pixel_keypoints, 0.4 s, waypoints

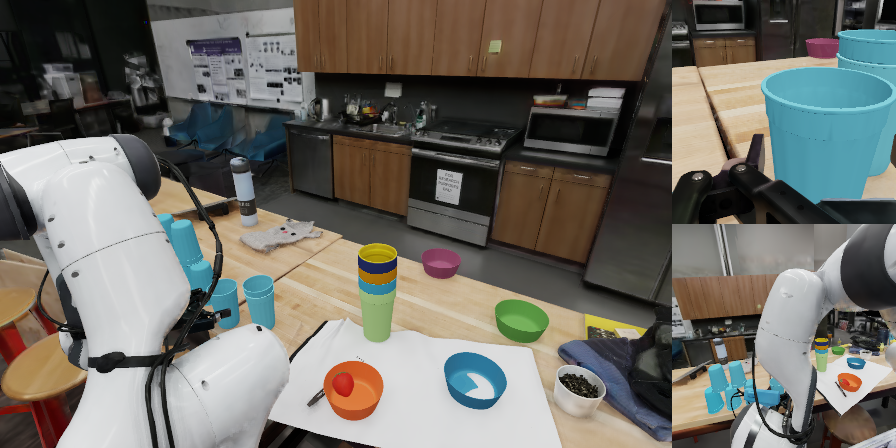R -281 200 948, 87 -16 46, 49 36 -79, 88. Camera 653, -4 -90 -43

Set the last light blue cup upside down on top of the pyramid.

R342637501385602501397635501
